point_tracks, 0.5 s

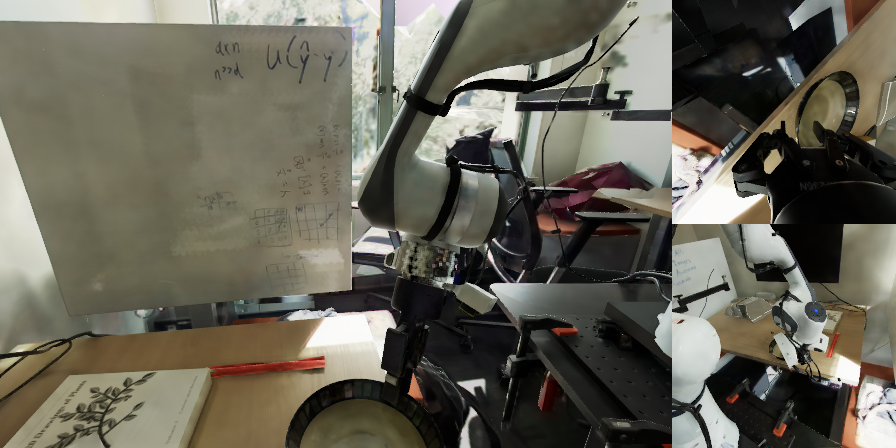R 91 246 485, -24 97 -8, -48 -19 -86, 54. Camera 455, -1 -94 -33
0: (415.2, 309.7, 0.494)
1: (404.5, 384.0, 0.516)
2: (388.4, 396.1, 0.453)

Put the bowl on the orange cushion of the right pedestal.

0: (410.9, 316.7, 0.498)
1: (396.6, 393.0, 0.504)
2: (389.1, 399.0, 0.475)
